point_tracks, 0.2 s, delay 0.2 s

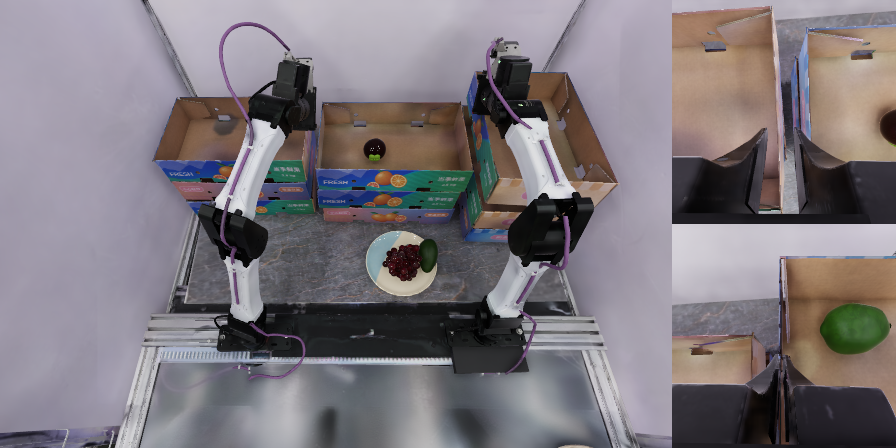R 384 -330 896, 10 -57 81, 99 6 -9, 3. L -83 -270 884, 9 -37 93, 100 6 -7, 25. Camera 955, -5 -49 -87
0: (492.6, 113.9, 0.799)
1: (475.7, 100.1, 0.897)
2: (484.7, 100.3, 0.895)
10: (295.3, 125.7, 0.773)
11: (312.9, 121.6, 0.882)
12: (296.0, 120.9, 0.885)

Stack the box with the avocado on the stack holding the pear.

0: (491.1, 116.6, 0.824)
1: (475.5, 101.1, 0.920)
2: (483.0, 101.3, 0.918)
10: (295.5, 123.2, 0.786)
11: (311.5, 119.7, 0.897)
12: (295.0, 119.7, 0.900)
